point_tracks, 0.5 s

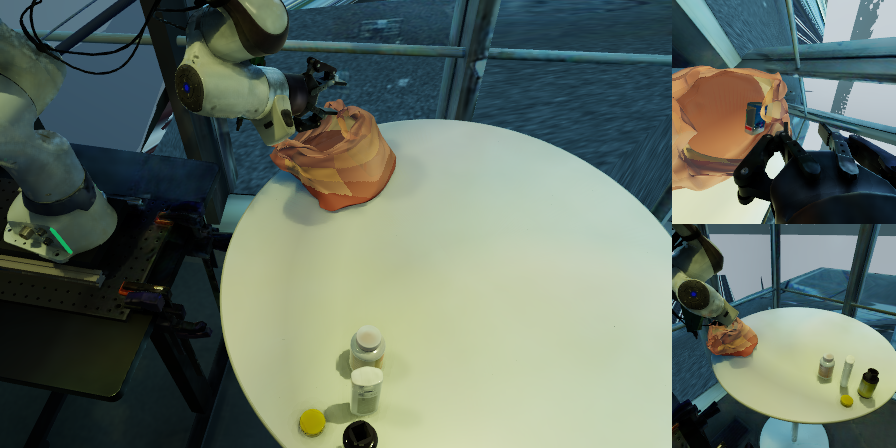R 0 -252 1080, 66 -14 74, 29 -86 -42, 56. Camera 862, 0 -64 -77
0: (292.6, 94.8, 0.991)
1: (330.3, 115.0, 1.096)
2: (341.5, 78.5, 1.064)

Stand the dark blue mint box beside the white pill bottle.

0: (297.2, 95.9, 0.996)
1: (334.3, 116.5, 1.101)
2: (345.5, 80.2, 1.070)
